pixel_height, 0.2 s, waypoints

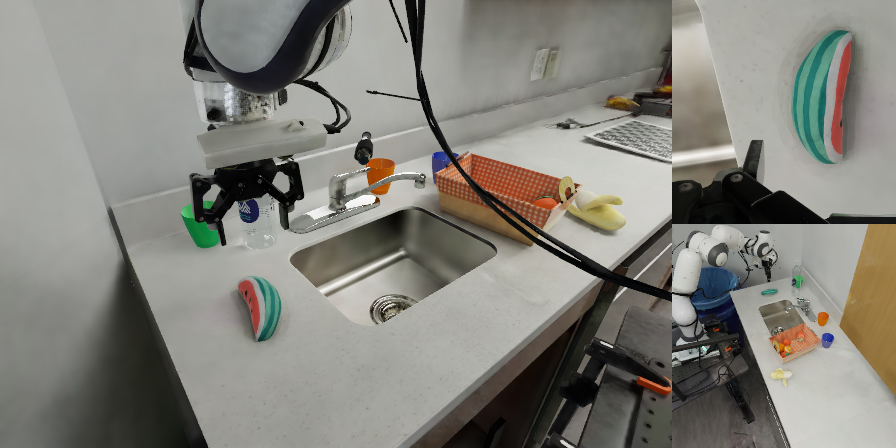R -120 283 450, 1 100 -1, -89 0 -45, 88. Camera 431, 0 51 86, 100 1 0

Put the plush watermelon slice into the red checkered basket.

R256258105501503500500
